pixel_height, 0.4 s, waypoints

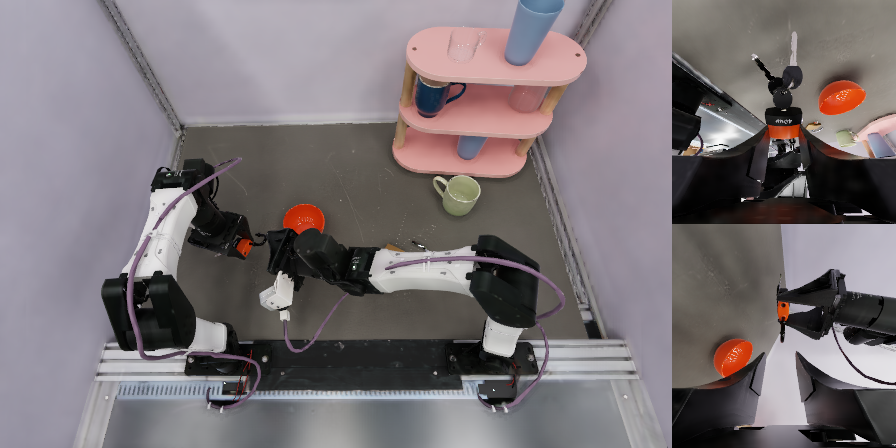R -162 761 379, -83 44 33, -43 -90 11, 47. L -247 793 387, 13 99 1, 34 -5 94, 42. Camera 949, -3 87 49, 100 4 0

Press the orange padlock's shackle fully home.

R261241171497503502479 L242247156500500500458
